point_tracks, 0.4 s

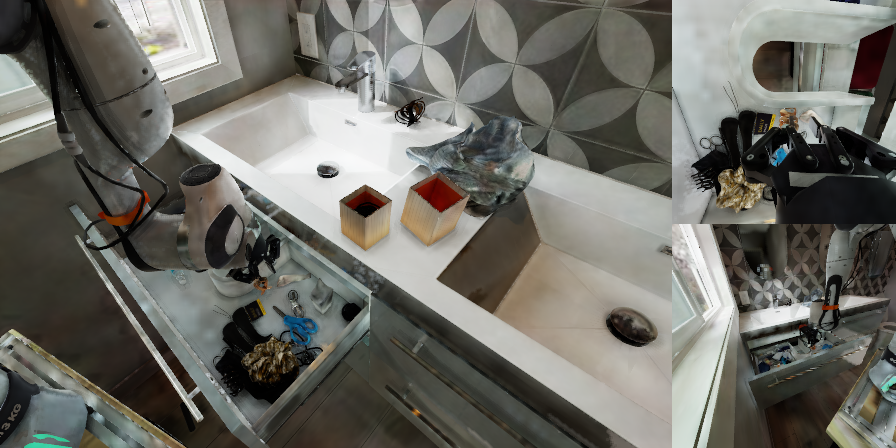R -172 123 810, 14 61 78, 67 -64 38, 34. Camera 448, -6 -70 -71
0: (249.2, 246.8, 0.717)
1: (257.7, 281.9, 0.799)
2: (274.3, 266.6, 0.820)

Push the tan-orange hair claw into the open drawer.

0: (253.0, 251.0, 0.733)
1: (261.3, 285.5, 0.814)
2: (277.5, 270.4, 0.835)
